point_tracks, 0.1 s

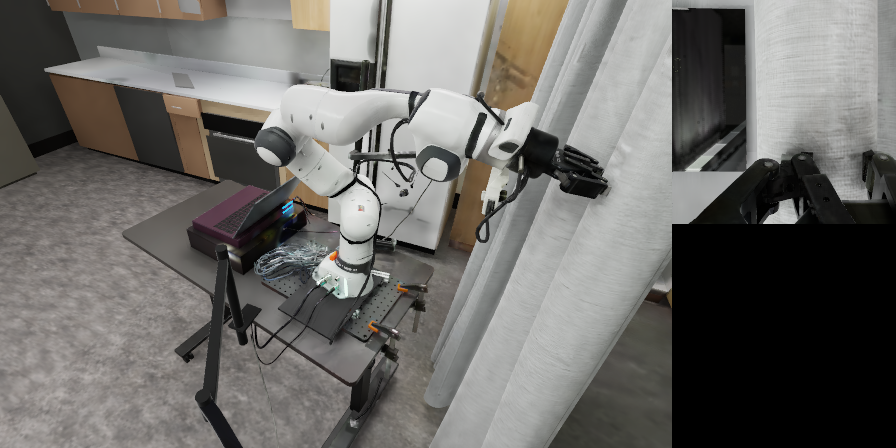R 447 -58 575, 88 43 -18, 41 -53 75, 32. Camera 956, 0 -81 -58
0: (543.5, 157.3, 0.596)
1: (621.1, 195.3, 0.556)
2: (615.5, 180.6, 0.594)

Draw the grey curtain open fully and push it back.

0: (545.2, 155.9, 0.598)
1: (621.1, 189.1, 0.568)
2: (619.1, 183.3, 0.582)
